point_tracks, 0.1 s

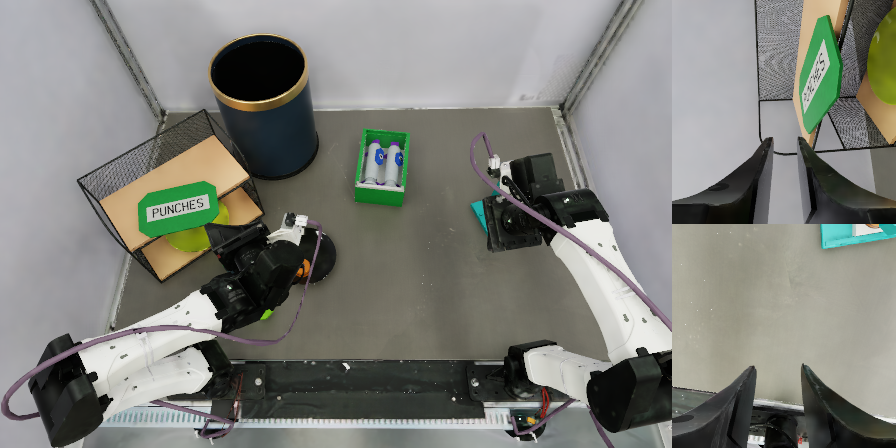R 321 33 870, -5 7 100, 99 -16 6, 37. L -225 10 834, -48 -70 53, 15 52 84, 21. Camera 965, -3 -48 -87
0: (529.0, 238.8, 0.750)
1: (485.6, 243.4, 0.868)
2: (513.8, 238.7, 0.872)
10: (239.3, 278.5, 0.771)
11: (220.3, 234.9, 0.852)
12: (212.0, 223.8, 0.817)

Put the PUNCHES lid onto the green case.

0: (529.1, 238.9, 0.750)
1: (485.7, 243.5, 0.868)
2: (513.8, 238.9, 0.872)
10: (244.4, 280.0, 0.788)
11: (220.9, 236.5, 0.862)
12: (213.3, 225.9, 0.825)
